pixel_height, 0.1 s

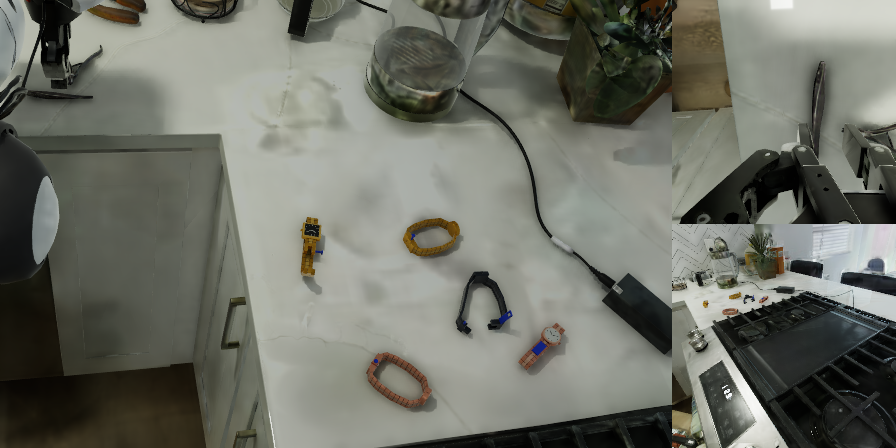R -228 821 849, 0 100 0, -13 0 99, 30. Camera 869, 16 78 61, 98 -20 0

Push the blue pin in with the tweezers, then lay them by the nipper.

R056080036500500500501
